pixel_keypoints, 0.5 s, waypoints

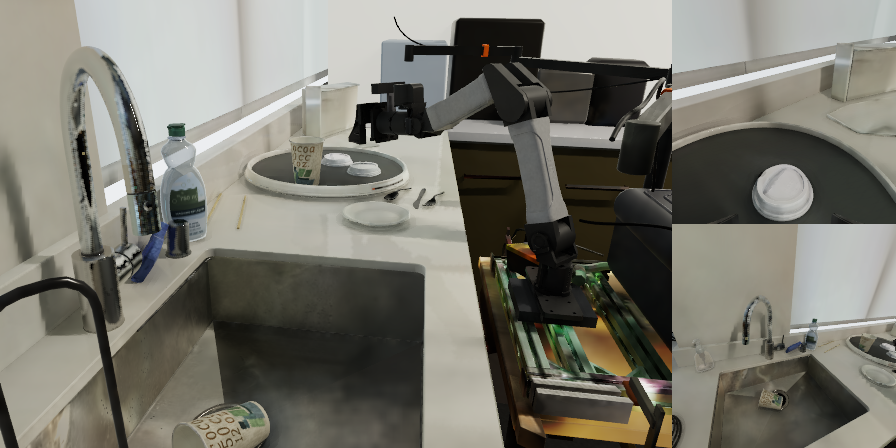R 72 -232 1401, -59 -18 78, 80 -20 56, 74. Camera 403, 1 -93 -36

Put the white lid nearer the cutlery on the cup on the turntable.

R557379502514379504539373501
